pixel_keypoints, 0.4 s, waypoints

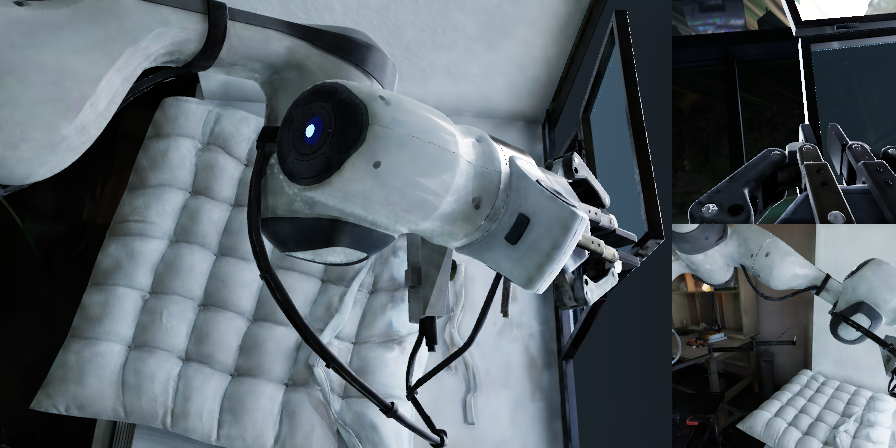R 249 24 714, 76 24 60, 2 -94 34, 17. Camera 920, 0 -48 -88

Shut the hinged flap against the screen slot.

R684492502771556504769524496
